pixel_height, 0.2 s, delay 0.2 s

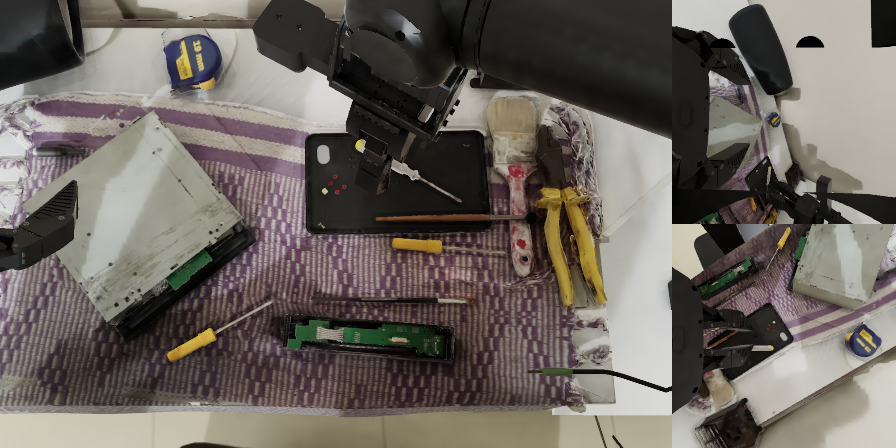R 52 732 293, 0 100 0, 51 0 86, 29. L -280 646 263, 35 58 74, 91 -2 -41, 108. Camera 797, 0 95 30, 100 0 0

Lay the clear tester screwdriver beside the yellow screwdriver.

R389150065499504499499
